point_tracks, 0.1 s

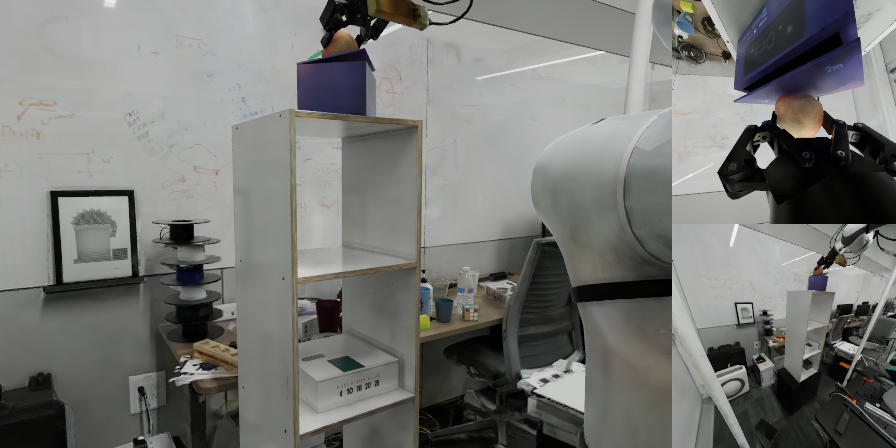R 7 -372 966, -46 53 71, -82 6 -58, 73. Camera 184, 0 -99 -10
0: (368.5, -2.8, 0.880)
1: (356.6, 50.7, 0.992)
2: (320.7, 43.7, 0.939)

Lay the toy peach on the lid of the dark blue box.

0: (369.4, 5.3, 0.882)
1: (350.7, 57.4, 0.982)
2: (330.2, 53.7, 0.951)
